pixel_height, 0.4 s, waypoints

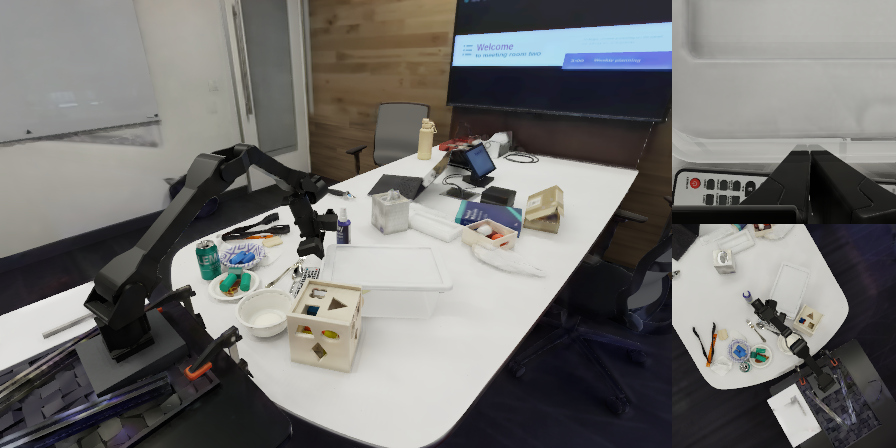R -52 522 843, 33 94 -4, -7 -2 -100, 0. Camera 638, -1 45 90, 100 2 0

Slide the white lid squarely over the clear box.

R317254123500500500500
